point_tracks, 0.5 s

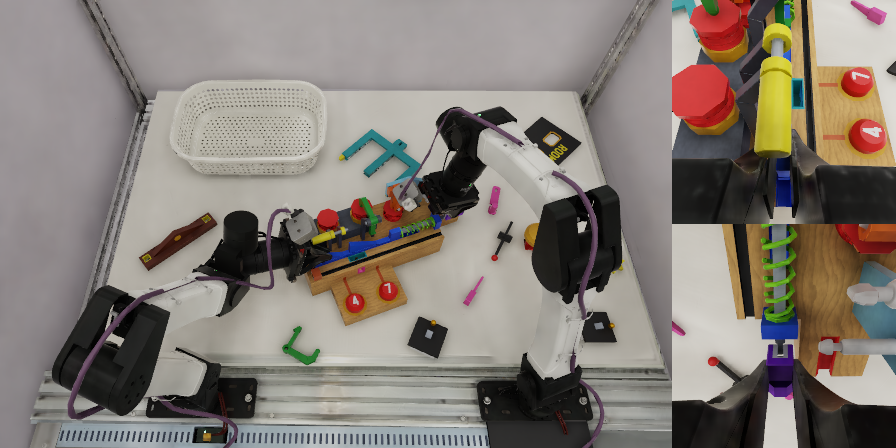R 229 -28 1004, -23 55 80, -35 -81 46, 20. L -19 56 961, 91 -17 38, 35 80 -48, 9. Camera 958, -1 -50 -86
0: (476.1, 172.8, 0.907)
1: (453.7, 218.3, 0.995)
2: (444.7, 202.5, 1.013)
10: (266.4, 265.5, 0.915)
11: (328.5, 259.0, 0.954)
12: (323.4, 246.7, 0.968)

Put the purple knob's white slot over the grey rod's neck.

0: (474.6, 174.8, 0.915)
1: (450.9, 217.2, 1.005)
2: (445.4, 207.6, 1.016)
10: (266.4, 265.5, 0.915)
11: (328.1, 258.0, 0.955)
12: (323.9, 247.7, 0.966)
